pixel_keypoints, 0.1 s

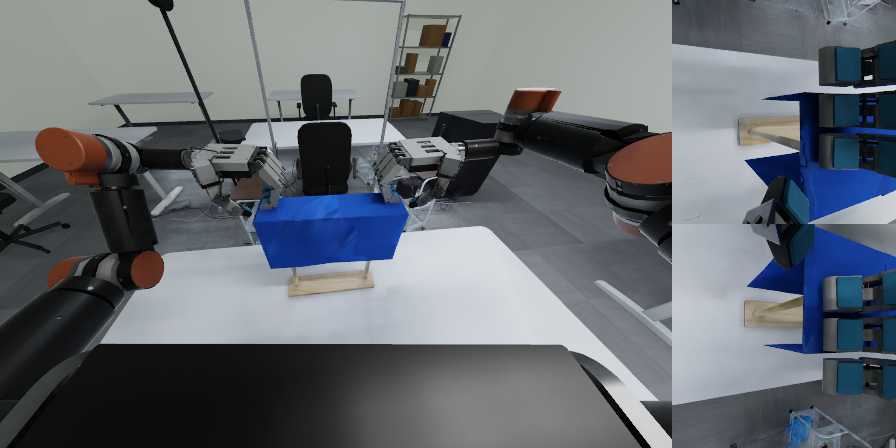R 180 -61 516, -5 75 66, 88 35 -32, 20, tips -98 -68 134, -91 -100 128, -66 -116 125, -41 -131 121. L -204 -40 492, 5 74 67, 81 -42 40, 20, tips -99 70 133, -90 101 127, -64 116 124, -36 126 115. Base. Head 0 43. Camera 707, 0 -72 -70

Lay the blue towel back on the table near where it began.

R580405502557464504574472499 L405414503432473505414484499 B500500500
